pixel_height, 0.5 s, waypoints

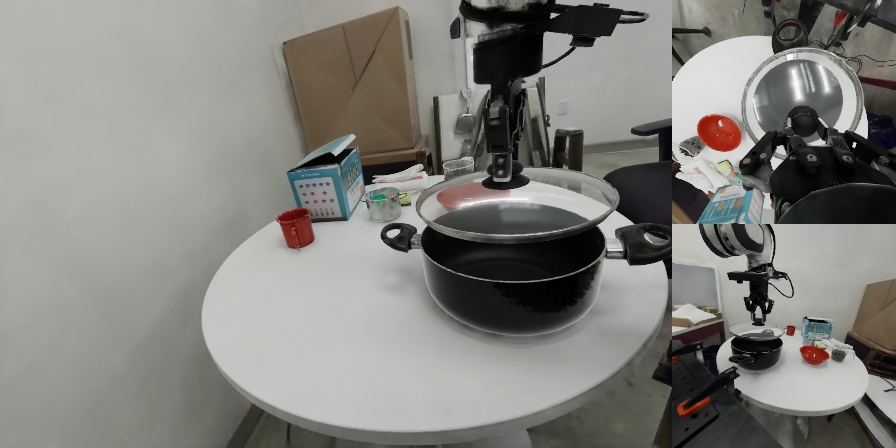R 203 158 438, 0 100 0, -59 0 -81, 46. Camera 367, -9 40 91, 98 21 0

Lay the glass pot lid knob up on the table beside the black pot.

R585132209500500500460
